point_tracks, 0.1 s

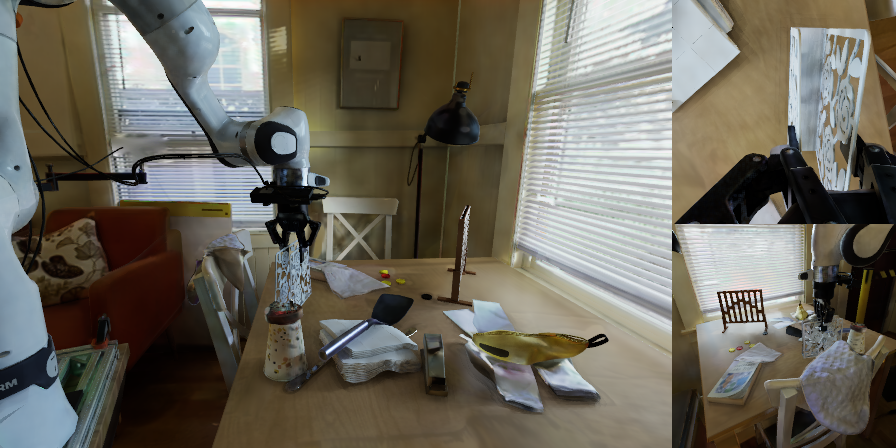R -103 81 821, 1 98 20, -98 -3 21, 35. Camera 424, 1 -98 -21
0: (292.6, 208.5, 0.797)
1: (304.9, 257.2, 0.815)
2: (283.8, 255.9, 0.827)

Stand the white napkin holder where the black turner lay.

0: (317.4, 183.8, 0.763)
1: (321.9, 234.7, 0.786)
2: (314.0, 234.1, 0.792)
